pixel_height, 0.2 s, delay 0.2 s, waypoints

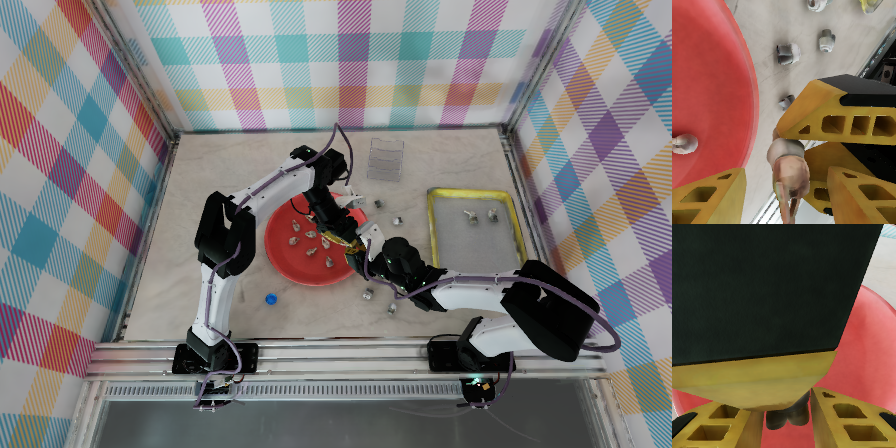R 25 829 413, -67 41 62, 71 8 70, 23. L 6 811 424, 45 79 -42, 61 -62 -50, 43. Camera 946, -2 86 50, 100 2 0

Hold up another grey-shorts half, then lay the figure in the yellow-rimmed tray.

R364254092498498499477 L337231145512508502501
